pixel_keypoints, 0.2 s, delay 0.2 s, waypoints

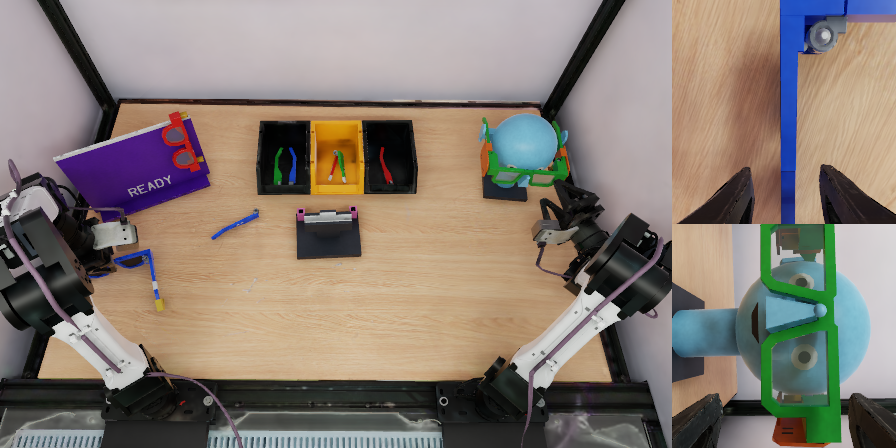R 447 -61 1011, -42 -78 46, 3 -51 -86, 66. L -465 76 1005, 16 44 89, 33 82 -47, 35. Camera 964, 1 -50 -87

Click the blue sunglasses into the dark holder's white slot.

R759536485712482486729448484 L238519500276561508275549492
